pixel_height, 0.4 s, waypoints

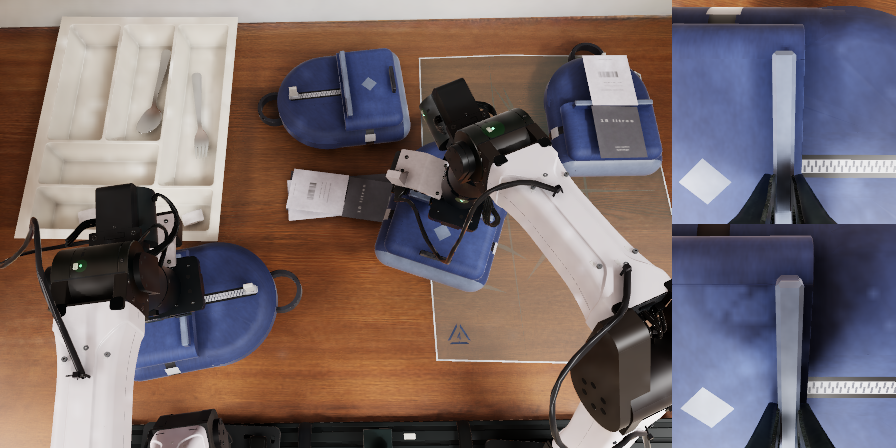R 157 762 290, 2 99 12, 32 -12 94, 9. L -222 728 149, -1 99 13, 98 -2 19, 9. Camera 896, -2 95 32, 100 2 0

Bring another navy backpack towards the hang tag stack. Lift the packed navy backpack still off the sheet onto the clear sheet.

R499115147514468495491 L291296140504448504491
